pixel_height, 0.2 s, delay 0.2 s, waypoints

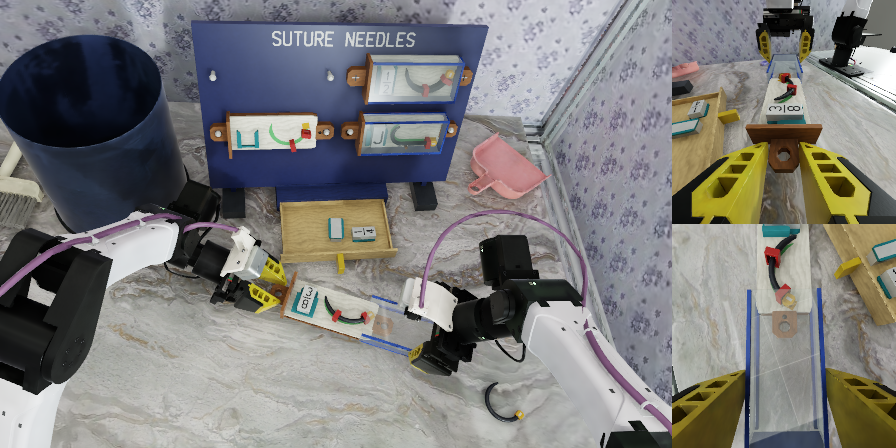R 214 766 276, -48 87 15, 28 -1 96, 70. L -11 785 341, 91 31 -26, -27 -1 -96, 28. Camera 841, 9 85 51, 99 -11 0

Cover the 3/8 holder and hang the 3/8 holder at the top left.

R405326075502500504487 L276291057500501500486
